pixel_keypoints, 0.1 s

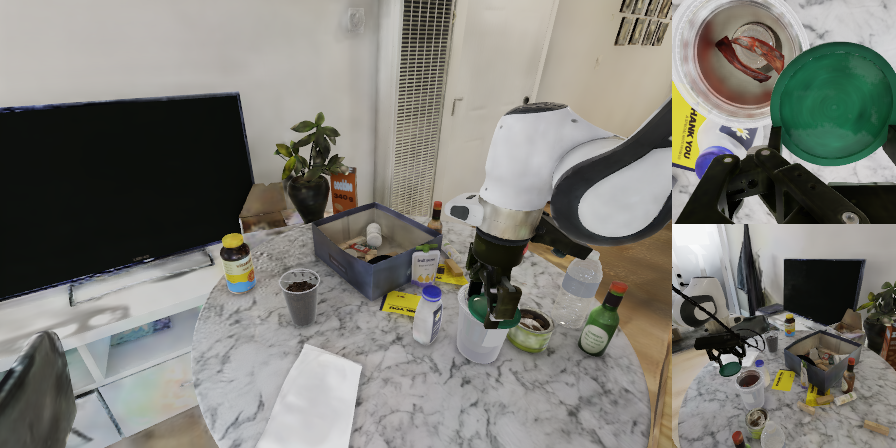R 261 153 579, 1 88 48, -2 48 -88, 75. Camera 583, -2 -89 -46

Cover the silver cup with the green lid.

R654520553638590513646617577
